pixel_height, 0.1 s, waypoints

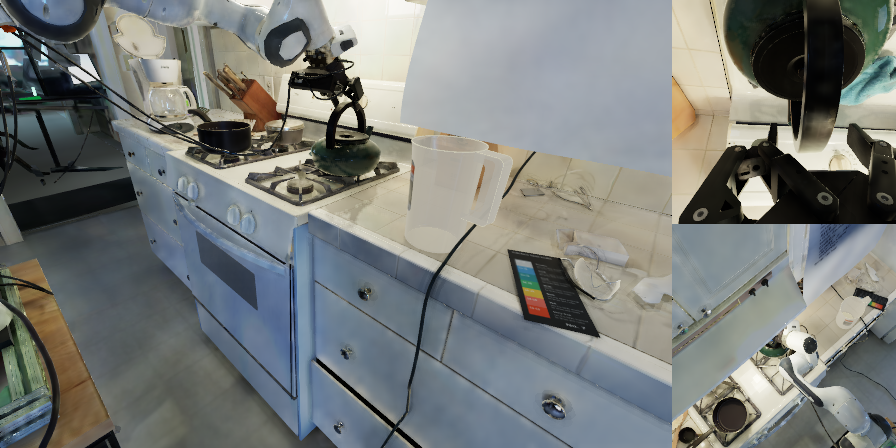R 34 145 1006, 37 77 51, -80 -1 60, 70. Camera 354, 1 47 88, 100 -2 0

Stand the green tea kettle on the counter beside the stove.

R349106206500499498501
